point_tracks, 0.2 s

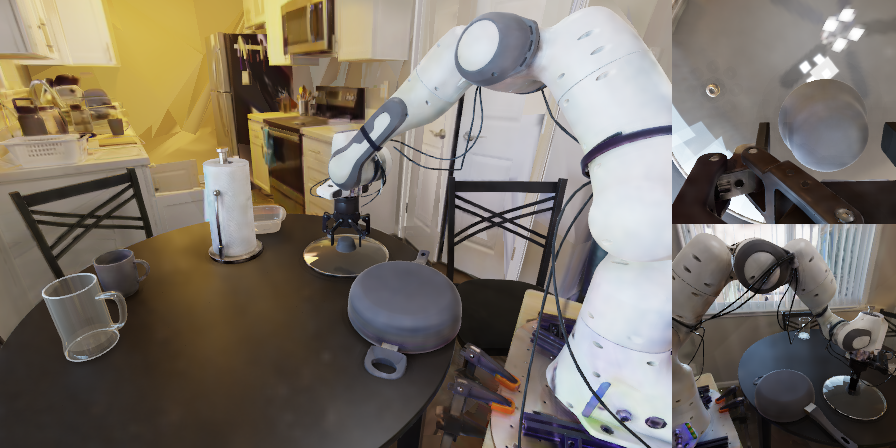R 32 65 1045, 0 92 40, 99 5 -12, 82. Camera 527, -1 -91 -41
0: (346.5, 208.9, 0.997)
1: (330.0, 244.1, 1.051)
2: (362.5, 245.9, 1.039)

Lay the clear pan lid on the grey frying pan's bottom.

0: (345.7, 208.2, 1.001)
1: (329.4, 243.2, 1.055)
2: (361.9, 245.0, 1.043)
